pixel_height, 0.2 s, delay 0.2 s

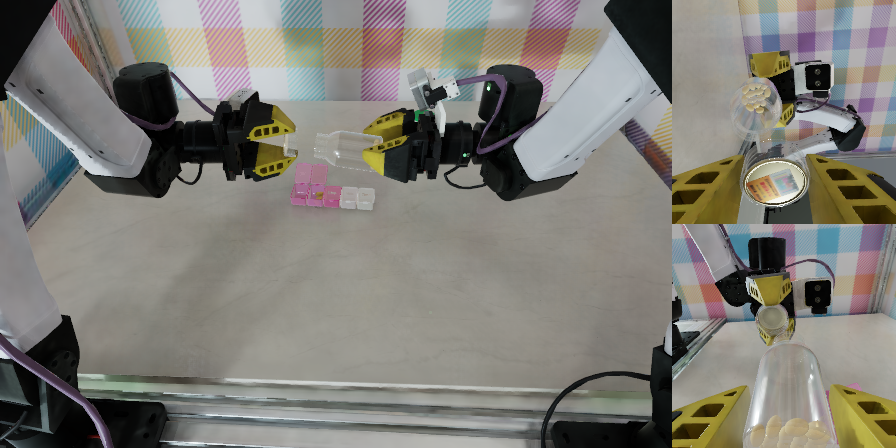R 44 321 497, -100 3 5, 5 4 100, 48. L -69 310 489, 100 2 3, 2 -100 -5, 38. Camera 479, -1 69 72, 100 1 0

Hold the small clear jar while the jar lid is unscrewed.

R355151154475531505490 L280133123558479545495
